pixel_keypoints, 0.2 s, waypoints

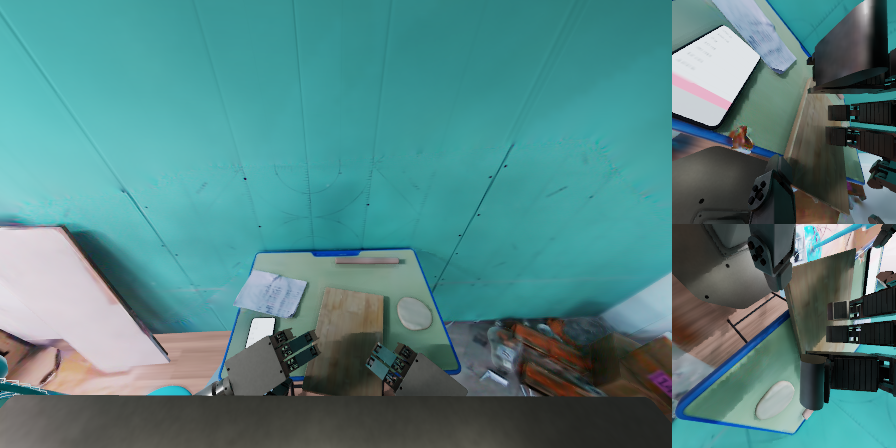R 131 373 541, -21 52 83, 34 83 -44, 60, tips -59 -57 142, -75 -127 142, -51 -144 139, -5 -90 64. L -99 349 571, 27 55 79, 56 -76 34, 62, tips -58 76 134, -68 143 127, -47 172 130, -11 105 33. Base. Camera 704, 0 -75 -66

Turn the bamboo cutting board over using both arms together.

R569733562541706546554755554t500496498i503505498m503506498r500500500 L446696561477686541457724552t500503498i503494498m503493499r500500500 B500500501
